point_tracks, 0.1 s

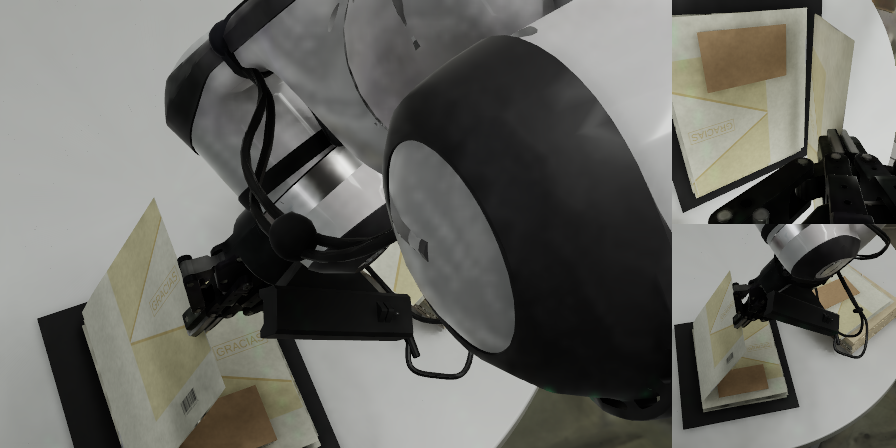R -119 83 967, -58 54 61, -76 -10 -64, 3. Camera 1032, 0 -55 -84
0: (274.1, 246.3, 0.893)
1: (209.7, 320.9, 0.974)
2: (186.8, 319.7, 0.959)

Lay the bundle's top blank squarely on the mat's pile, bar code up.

0: (274.7, 246.4, 0.893)
1: (208.8, 321.2, 0.972)
2: (189.2, 320.2, 0.960)
